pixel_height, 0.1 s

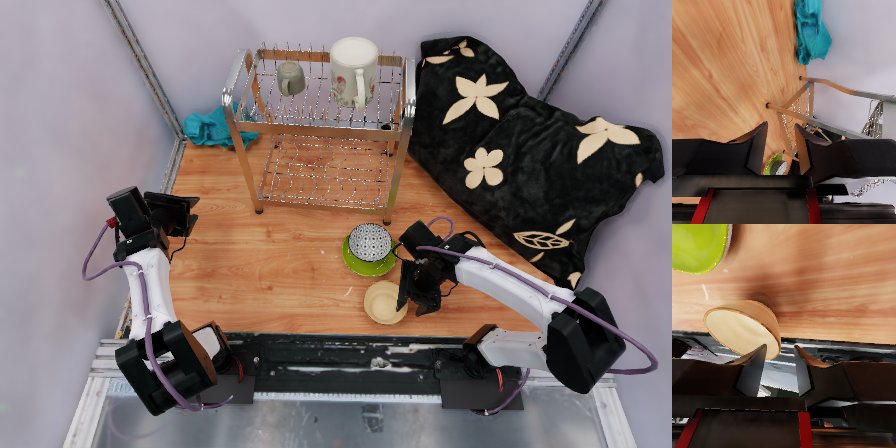R 159 878 290, -20 98 3, 96 21 -19, 44. L -360 754 498, -5 57 82, 22 -79 57, 44. Camera 942, -1 86 51, 100 2 0

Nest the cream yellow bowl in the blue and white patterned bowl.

R409308064500500500501 L192208188500500500501
